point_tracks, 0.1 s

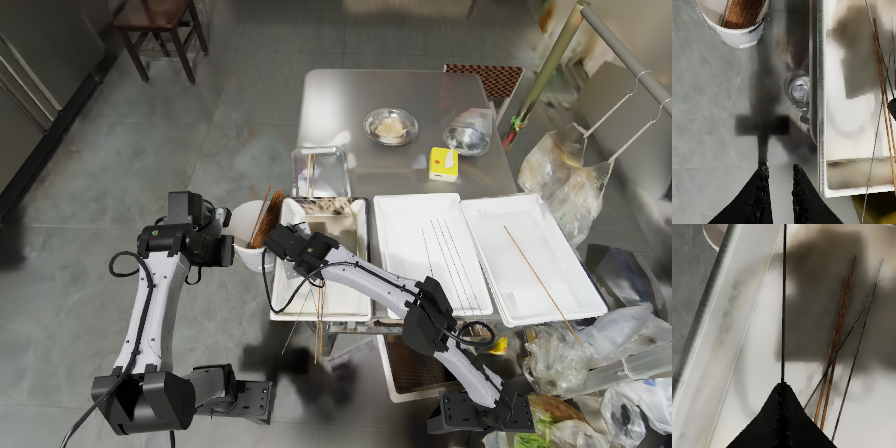R -86 99 941, -12 8 99, 96 -24 14, 2. L -255 71 834, 16 17 97, 99 -2 -16, 18. Camera 951, 0 -55 -84
0: (305.1, 262.4, 0.822)
1: (299.5, 262.4, 0.939)
2: (307.5, 260.3, 0.942)
10: (200.6, 249.0, 0.717)
11: (235.3, 253.9, 0.831)
12: (220.2, 254.1, 0.837)

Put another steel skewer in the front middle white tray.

0: (304.9, 261.8, 0.823)
1: (299.5, 261.6, 0.940)
2: (306.8, 259.7, 0.943)
10: (200.7, 249.0, 0.718)
11: (235.3, 253.8, 0.831)
12: (220.4, 254.0, 0.837)
